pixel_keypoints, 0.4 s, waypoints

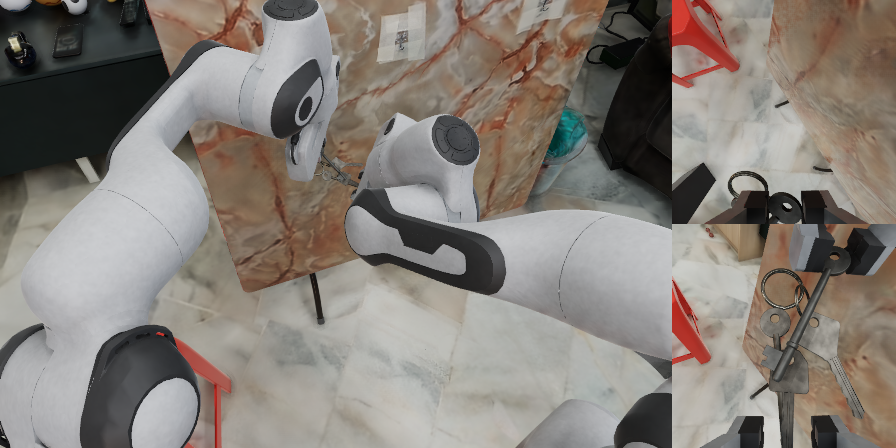R 44 -68 886, -37 13 92, 34 -90 27, 26. L -31 -132 867, 9 49 87, 22 -86 46, 18. Camera 1061, 0 -56 -83

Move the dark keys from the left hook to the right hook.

R557420500521459501528429499 L473313500484380496481393505
